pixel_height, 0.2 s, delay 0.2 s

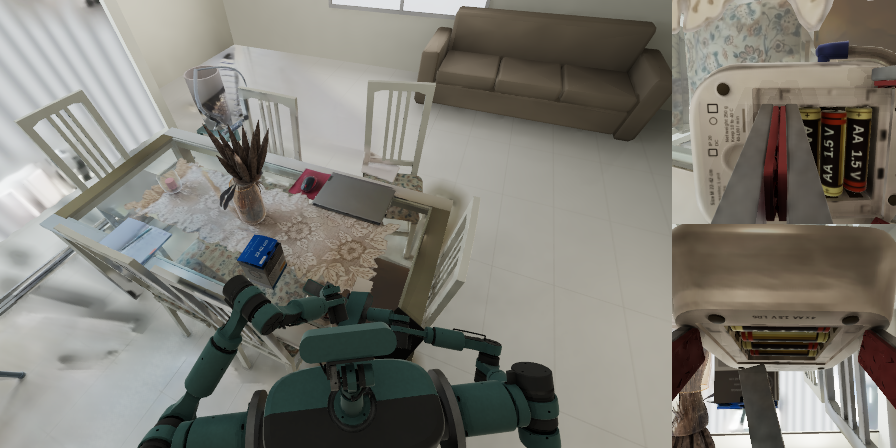R -50 1078 497, -83 44 33, -37 0 -93, 71. L -91 1053 531, -19 91 38, 87 33 -36, 0. Camera 1130, -2 76 65, 100 3 0

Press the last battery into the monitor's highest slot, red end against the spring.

R332309052500500500499 L322297094500500500500
